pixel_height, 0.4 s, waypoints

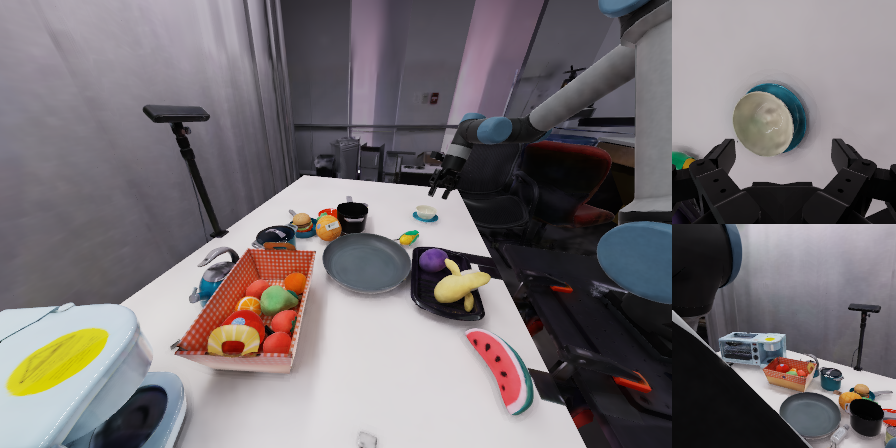R 407 337 800, -28 95 -15, 84 32 43, 85. Camera 427, 0 50 86, 100 0 0

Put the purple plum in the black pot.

R437196093503496500501
